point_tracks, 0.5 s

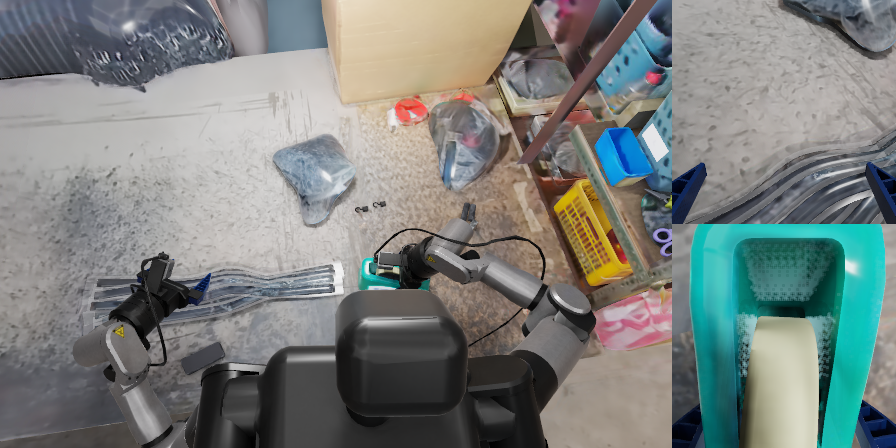R 170 156 1220, -34 36 87, 10 -90 42, 79. L -372 119 1072, 30 -43 85, 93 32 -17, 102. Camera 1218, 0 -42 -91
0: (415.8, 266.5, 1.116)
1: (394.2, 294.9, 1.199)
2: (395.6, 261.9, 1.241)
10: (157.6, 298.9, 0.970)
11: (210.2, 279.4, 1.061)
12: (168.0, 263.2, 1.082)

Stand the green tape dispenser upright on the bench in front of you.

0: (415.5, 266.7, 1.120)
1: (394.3, 287.9, 1.212)
2: (395.1, 268.6, 1.236)
